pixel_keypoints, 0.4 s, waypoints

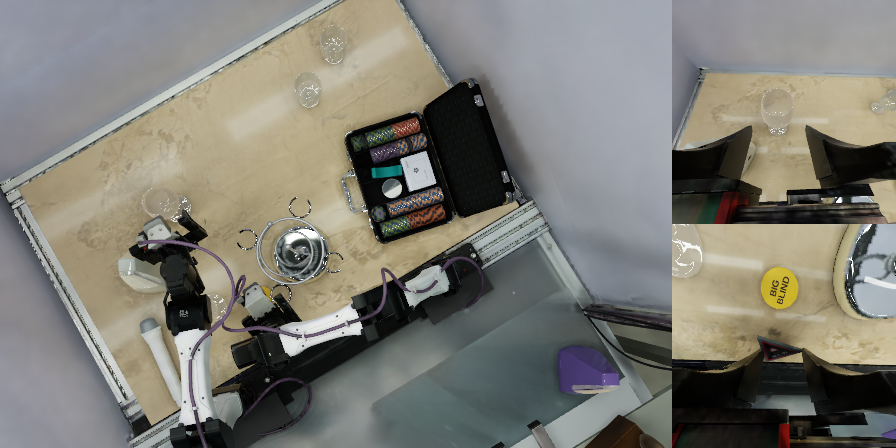R -139 248 1517, -16 -24 96, 81 -59 -1, 63. L -377 0 1354, -47 -79 39, 86 -51 -2, 87. Camera 1572, 1 -6 -100

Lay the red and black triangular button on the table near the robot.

R442671515426655513452631515 L352566500353480500310519500
